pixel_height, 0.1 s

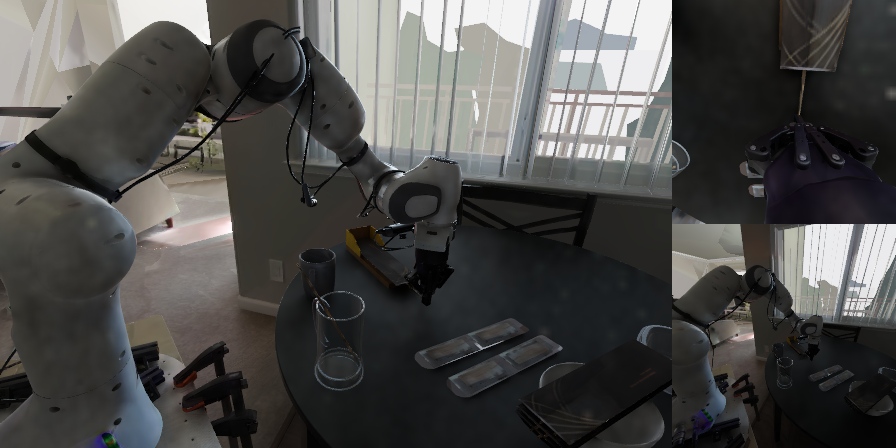R 222 535 791, 0 100 0, 91 0 42, 0. Camera 562, 0 39 92, 100 -1 0

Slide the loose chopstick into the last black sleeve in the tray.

R426299023499500500499
